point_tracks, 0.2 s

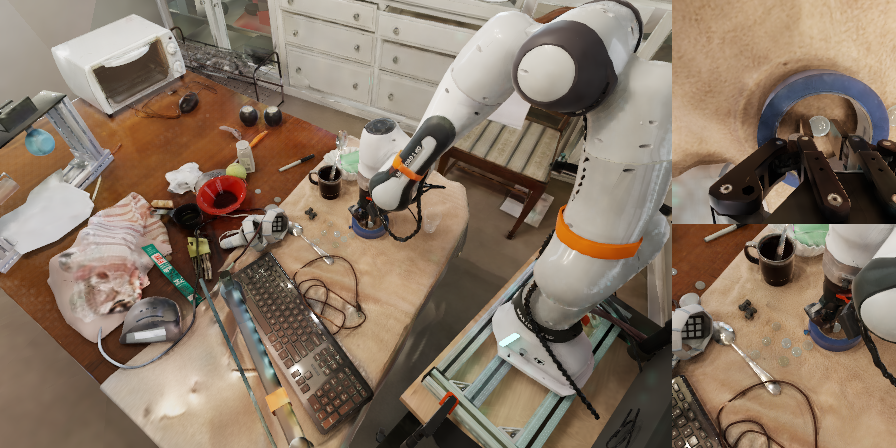R 97 -7 1099, 0 61 79, -90 35 -27, 20. Camera 888, 0 -61 -80
0: (372.3, 194.0, 1.004)
1: (375.1, 219.4, 1.104)
2: (363.2, 224.1, 1.093)

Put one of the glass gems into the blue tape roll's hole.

0: (372.0, 191.0, 1.001)
1: (372.0, 217.5, 1.099)
2: (366.0, 219.9, 1.094)
